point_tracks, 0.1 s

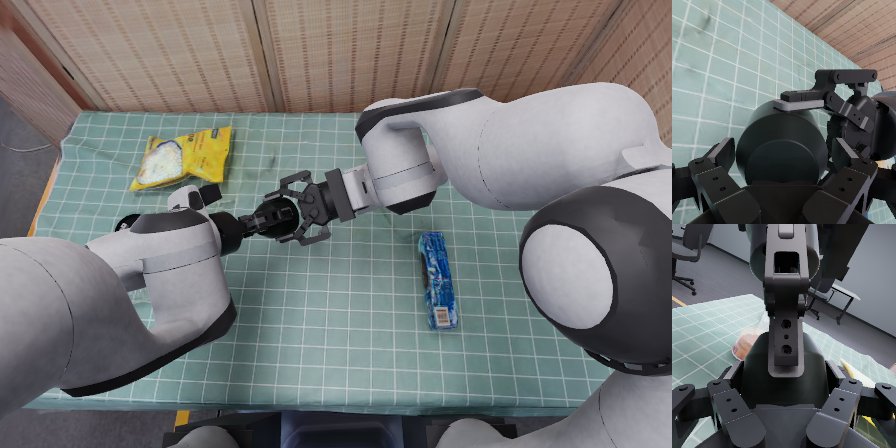R -118 -11 765, -94 30 15, -31 -95 -3, 70. L -123 -9 765, 59 -21 78, 74 -24 -63, 85. Camera 850, -2 -39 -92
0: (333.2, 199.3, 0.746)
1: (282.7, 240.5, 0.766)
2: (268.1, 196.6, 0.763)
10: (222.7, 233.6, 0.672)
11: (290.8, 212.5, 0.732)
12: (256.3, 225.6, 0.798)

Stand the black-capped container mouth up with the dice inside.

0: (333.3, 199.3, 0.746)
1: (279.5, 230.7, 0.765)
2: (271.4, 206.4, 0.764)
10: (210.7, 236.4, 0.653)
11: (281.6, 214.5, 0.714)
12: (247.1, 227.8, 0.780)
